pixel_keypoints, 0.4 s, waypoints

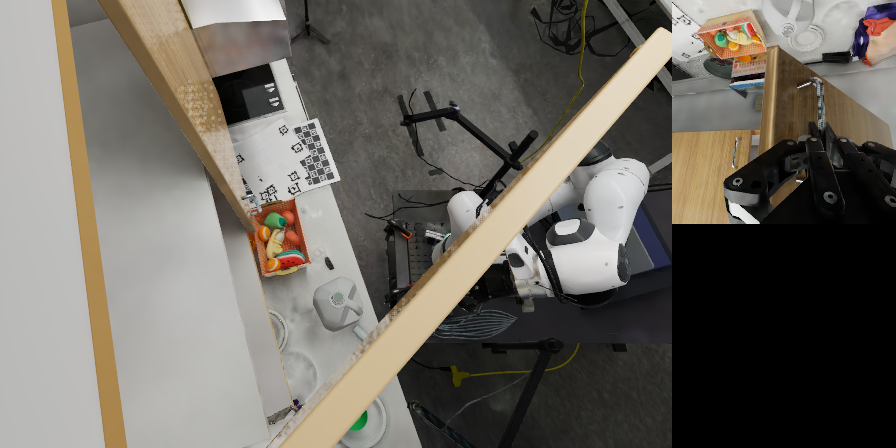R 226 143 885, -79 22 57, 3 95 -32, 10. Camera 1474, 0 -33 -94

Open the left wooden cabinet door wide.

R686634463628626475628640478
